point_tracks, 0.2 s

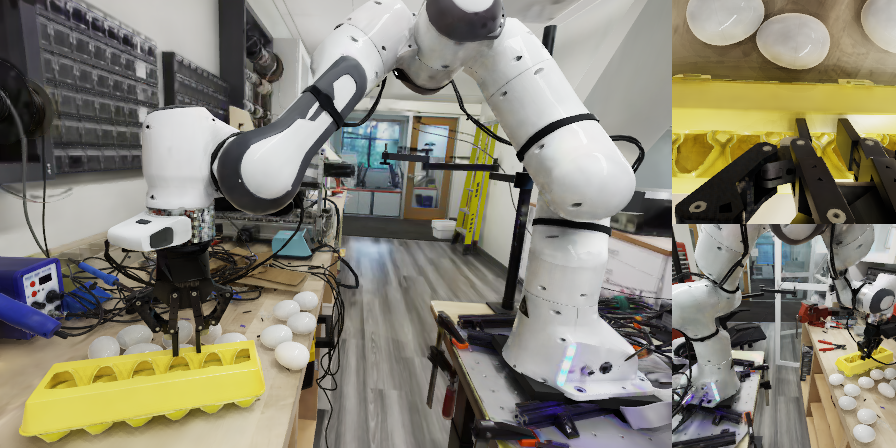R -228 185 509, -6 98 21, 93 -2 36, 26. Camera 383, 5 -98 -21
0: (184.6, 270.3, 0.484)
1: (170.9, 346.7, 0.501)
2: (203.8, 342.2, 0.518)

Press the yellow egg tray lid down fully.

0: (186.4, 249.5, 0.473)
1: (169.1, 328.9, 0.488)
2: (207.7, 325.4, 0.504)
